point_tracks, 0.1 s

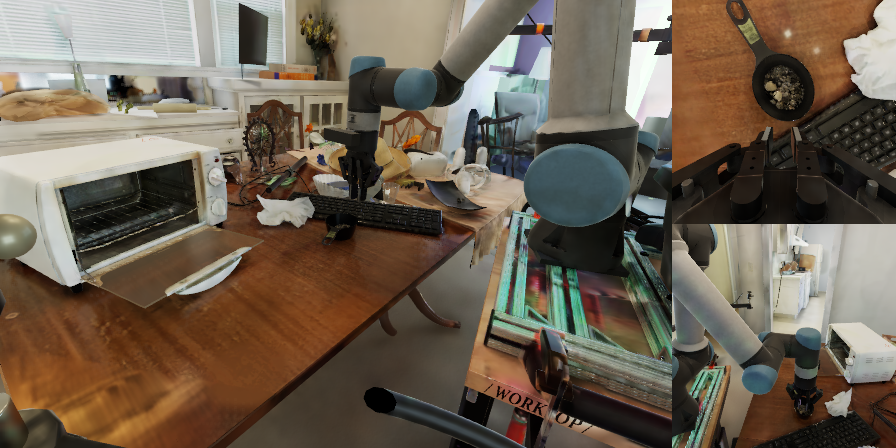R 54 -77 839, -5 91 41, -66 -34 67, 21. Camera 374, 4 -91 -41
0: (361.3, 144.1, 0.789)
1: (363.5, 195.1, 0.825)
2: (351.9, 190.6, 0.852)

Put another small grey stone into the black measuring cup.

0: (362.5, 143.4, 0.789)
1: (364.7, 194.4, 0.825)
2: (353.1, 189.9, 0.852)
